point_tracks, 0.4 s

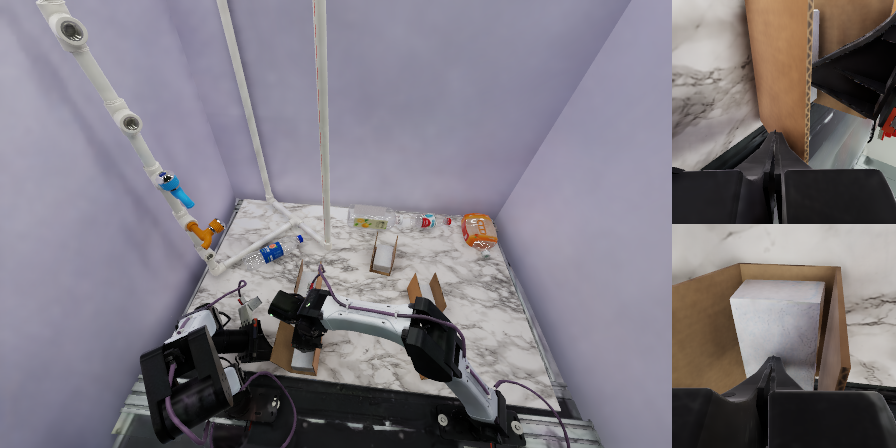R -88 347 773, -13 51 85, 98 19 4, 0. L -168 356 747, 78 23 59, 62 -45 -65, 0. Camera 851, 2 -69 -73
0: (306.5, 340.1, 0.671)
1: (301.2, 346.0, 0.773)
2: (308.2, 347.3, 0.773)
10: (230.7, 356.5, 0.677)
11: (276.4, 353.5, 0.741)
12: (273.0, 354.5, 0.754)

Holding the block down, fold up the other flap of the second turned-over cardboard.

0: (307.9, 341.9, 0.684)
1: (303.8, 347.7, 0.786)
2: (310.6, 348.9, 0.786)
10: (237.0, 356.0, 0.671)
11: (282.9, 351.9, 0.735)
12: (279.5, 353.5, 0.747)
